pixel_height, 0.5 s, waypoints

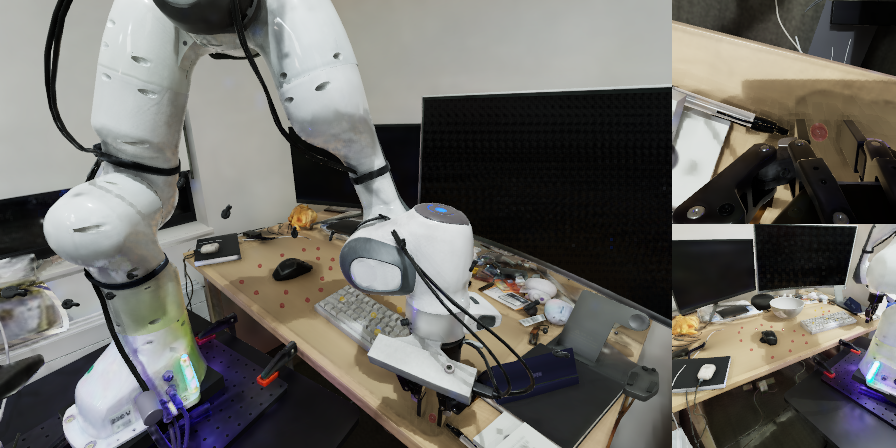R 138 486 423, 1 100 0, -82 1 57, 31. Camera 503, -1 34 94, 100 4 0

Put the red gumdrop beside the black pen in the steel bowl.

R433414014500500500469
